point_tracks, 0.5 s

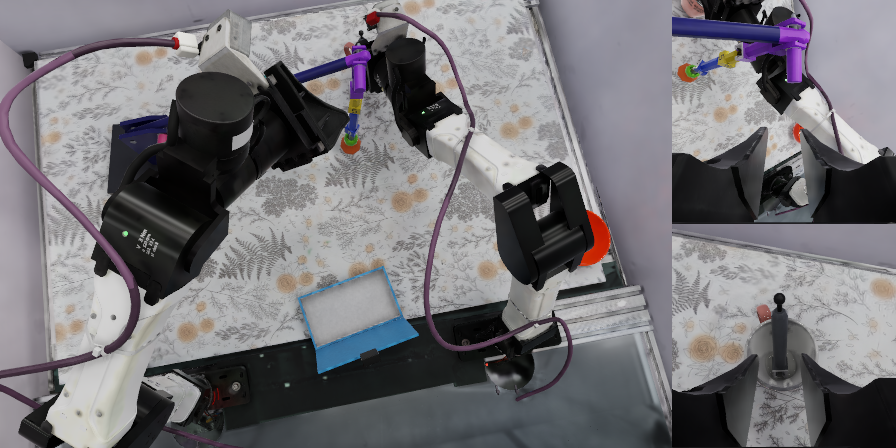R 68 -322 840, -34 -77 54, 93 -38 4, 35. L -9 -126 515, 49 -64 60, 70 -13 -70, 28. Camera 883, 0 -18 -98
0: (396.7, 94.9, 0.775)
1: (357.9, 62.1, 0.839)
2: (384.3, 51.7, 0.841)
10: (269.8, 175.4, 0.443)
11: (342.7, 111.2, 0.498)
12: (314.8, 123.5, 0.532)

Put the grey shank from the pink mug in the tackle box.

0: (393.9, 91.4, 0.771)
1: (356.2, 56.8, 0.833)
2: (383.3, 47.0, 0.835)
10: (266.3, 179.9, 0.443)
11: (339.9, 117.3, 0.500)
12: (312.2, 129.4, 0.534)
